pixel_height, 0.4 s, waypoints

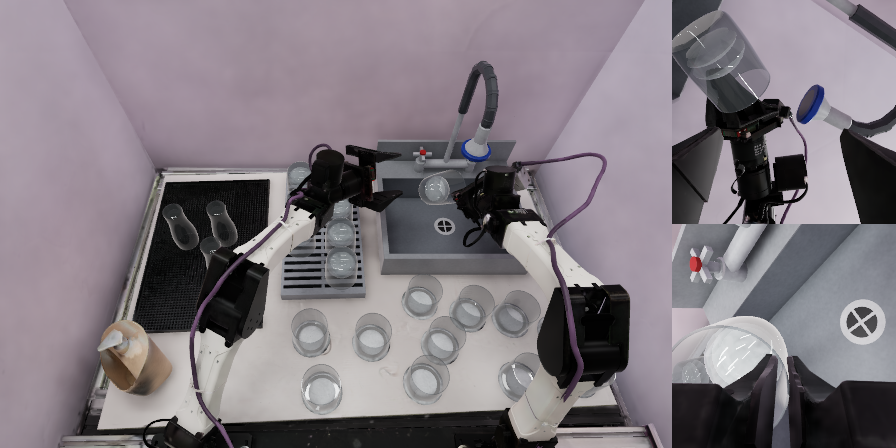R 306 763 616, 4 56 83, 59 65 -47, 6. L 141 693 623, 79 21 57, -11 -88 47, 85. Camera 934, 1 82 57, 100 -1 0

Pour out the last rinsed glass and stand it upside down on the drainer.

R449195217517480540494 L394174241500500500501
